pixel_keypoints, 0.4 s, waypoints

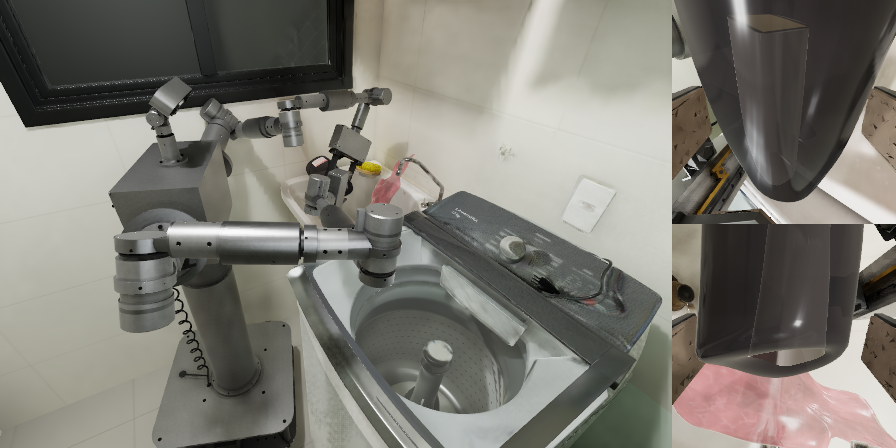R 32 -127 1124, 31 -30 90, 20 -91 -37, 78. L 12 -169 1161, -34 94 5, 70 21 68, 78. Camera 645, 0 -83 -56

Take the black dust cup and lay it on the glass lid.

R498457504506463502512427505 L515381500508433488498426512
